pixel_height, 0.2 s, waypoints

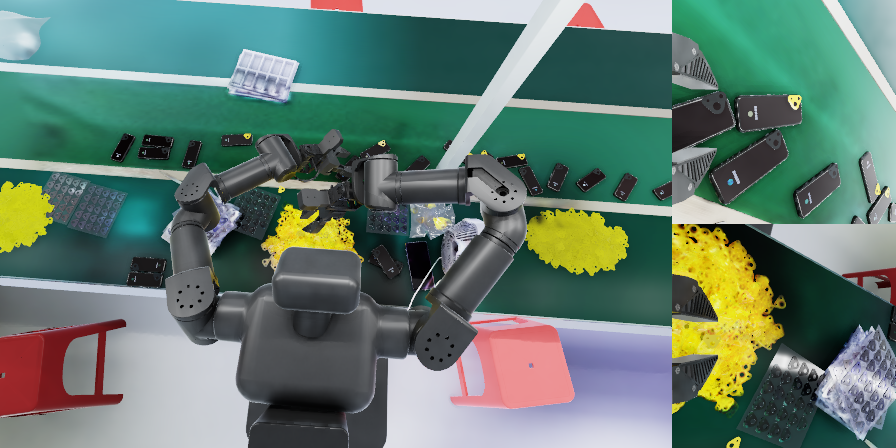R -77 1035 325, -52 85 -10, -19 0 98, 33. L 68 1142 586, 61 72 33, 45 2 -89, 57. Camera 1178, 1 96 30, 100 -1 0

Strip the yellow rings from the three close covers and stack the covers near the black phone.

R307222143500500500501 L360156038500493498501
